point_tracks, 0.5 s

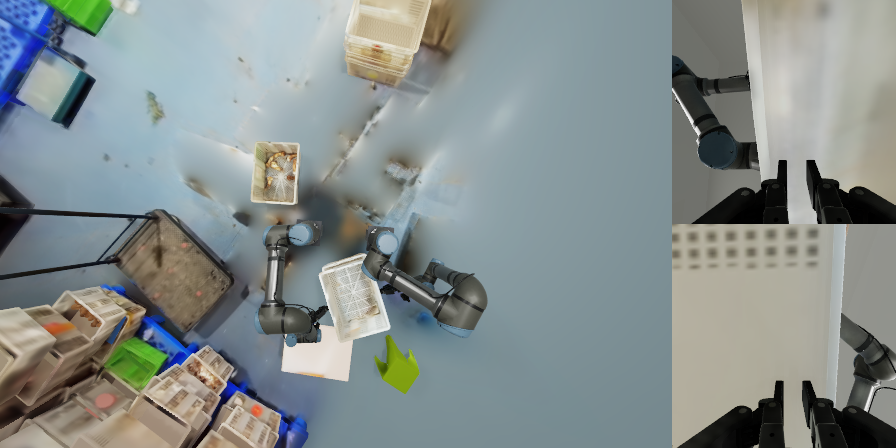R 293 456 1278, -96 29 4, -4 1 -100, 20. L -47 565 1295, 85 -53 -4, 4 -1 100, 20. Camera 1641, -4 1 -100
0: (396.9, 287.0, 1.273)
1: (379.0, 290.9, 1.298)
2: (380.2, 293.1, 1.258)
10: (314.2, 316.0, 1.300)
11: (329.3, 305.7, 1.315)
12: (328.8, 308.4, 1.274)

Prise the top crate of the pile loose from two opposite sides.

0: (398.5, 294.0, 1.273)
1: (380.0, 295.0, 1.298)
2: (381.1, 297.3, 1.258)
10: (312.0, 309.3, 1.301)
11: (328.4, 301.5, 1.315)
12: (327.9, 304.0, 1.275)
